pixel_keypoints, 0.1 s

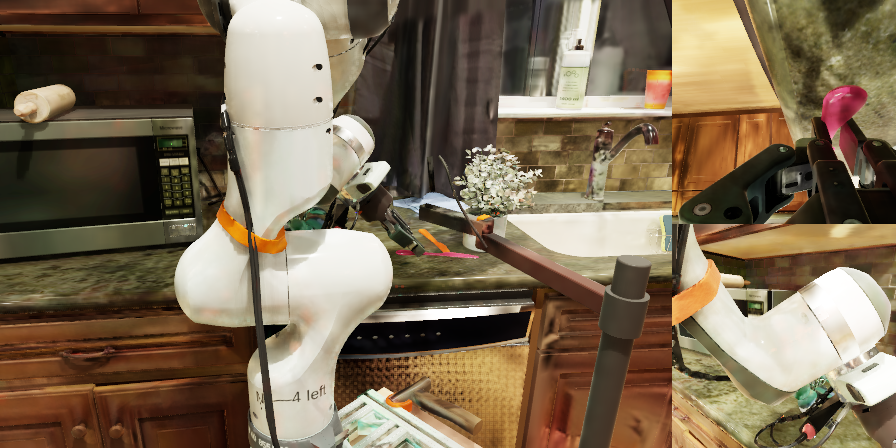R 171 51 1041, 70 69 20, 5 -33 94, 15. Camera 435, 0 -95 -32

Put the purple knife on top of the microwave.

R541472495580534501579530488
